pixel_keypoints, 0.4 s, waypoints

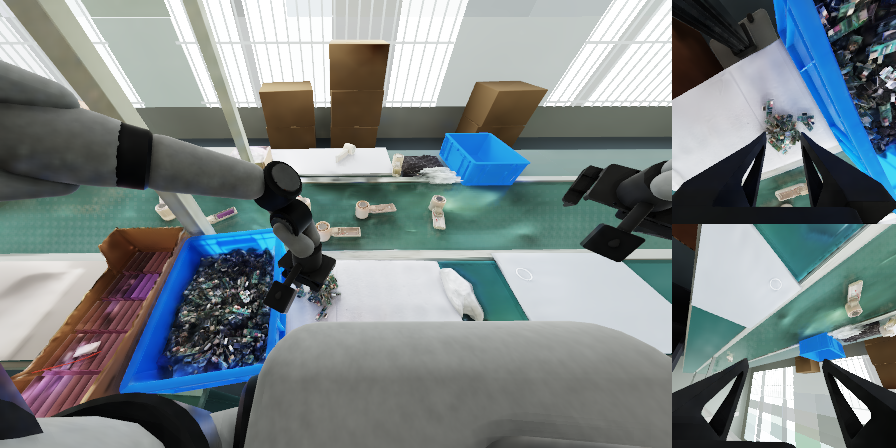R 490 -21 374, 41 26 87, -71 -51 49, 89. L -64 144 463, -7 77 64, -91 -31 28, 41. Base. Camera 553, 0 -69 -72

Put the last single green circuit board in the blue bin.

L489573589476609576498631561 B500500500
